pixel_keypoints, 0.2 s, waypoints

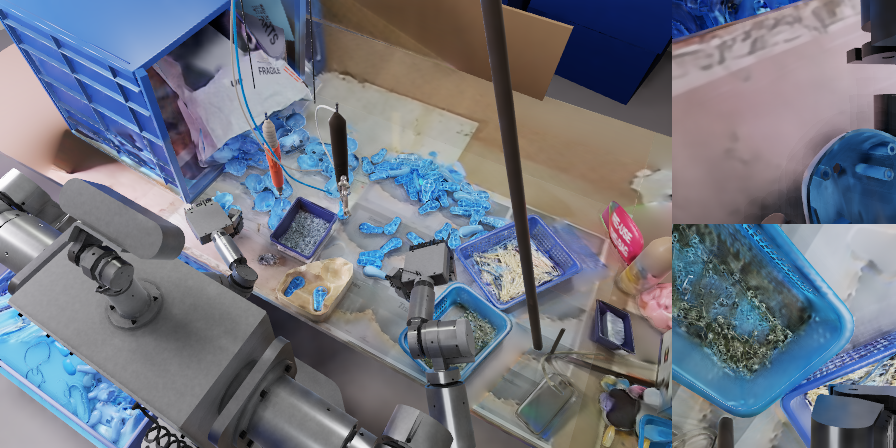R 229 148 1161, 29 66 69, -60 69 -41, 82, tips -59 -47 147, -84 -141 146, -59 -159 143, -6 -90 64. L -354 19 1432, 12 49 87, -86 -38 33, 50, tips -57 82 129, -71 149 129, -38 153 127, -11 105 32. Camera 1211, -1 -58 -82

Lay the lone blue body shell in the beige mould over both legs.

R585545500605566501582616499t500499500i500501500m500501500r500500500 L367477490374502490390514491t500500500r500500501
